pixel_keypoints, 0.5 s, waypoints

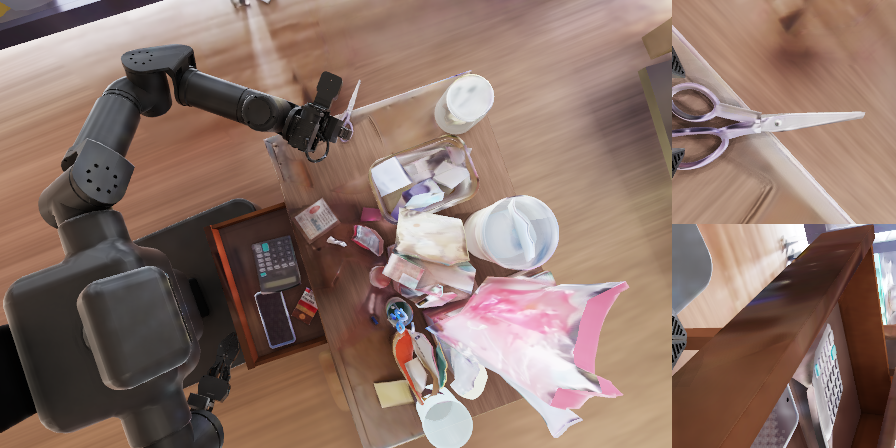R -301 332 1258, 24 -84 48, 96 27 -1, 0. L -4 -253 1137, 16 -17 97, 91 42 -8, 46. Camera 1177, 0 -4 -100

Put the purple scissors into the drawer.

R383731500 L511315516528324515502311512
